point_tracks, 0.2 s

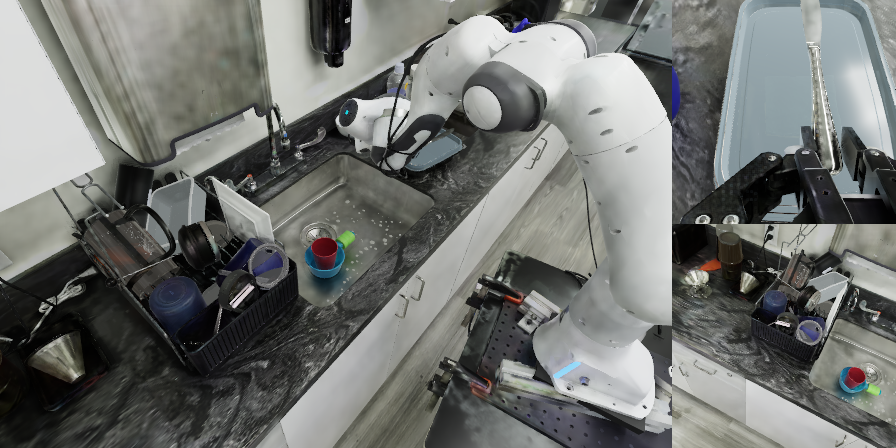R 240 -229 1202, 62 13 78, 59 57 -57, 21. Camera 784, 0 -69 -72
0: (392.7, 140.3, 1.109)
1: (407.1, 148.8, 1.213)
2: (416.3, 154.8, 1.190)

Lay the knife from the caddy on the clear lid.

0: (392.1, 140.8, 1.111)
1: (408.5, 150.0, 1.211)
2: (413.1, 152.9, 1.200)
